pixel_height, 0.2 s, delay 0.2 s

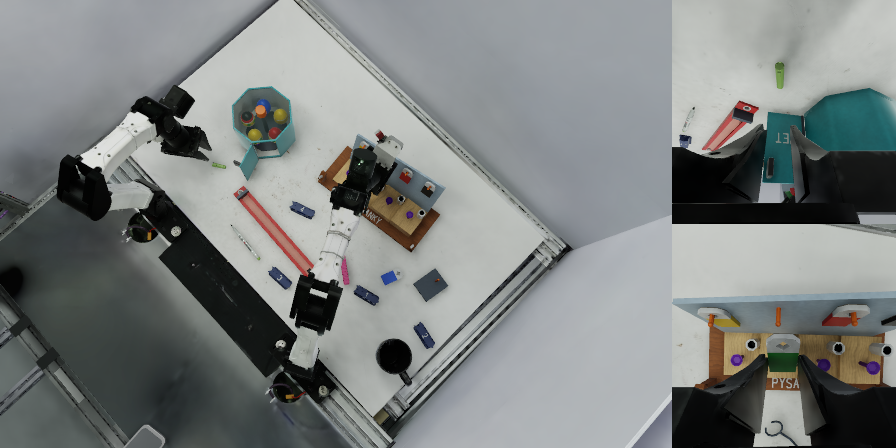R 109 1331 441, 45 67 59, 80 -1 -60, 29. L -372 1384 515, 13 99 -4, 22 1 98, 27. Camera 1487, 0 98 22, 100 0 0

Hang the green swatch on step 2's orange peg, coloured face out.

R380167162505502497471 L204153103500500500499
